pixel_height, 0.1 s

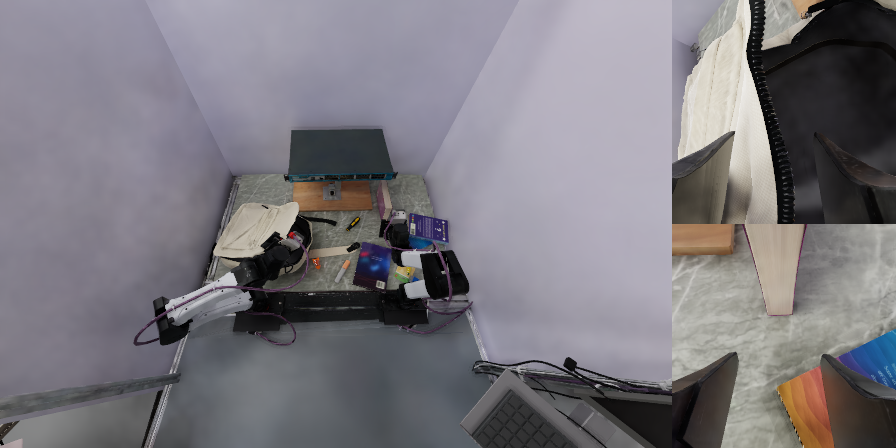R 282 903 529, 1 37 93, 100 -3 0, 61. L -212 781 387, 5 35 93, 75 61 -27, 56. Camera 975, 2 86 51, 100 -3 0

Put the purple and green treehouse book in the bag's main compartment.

R389222094516499504501
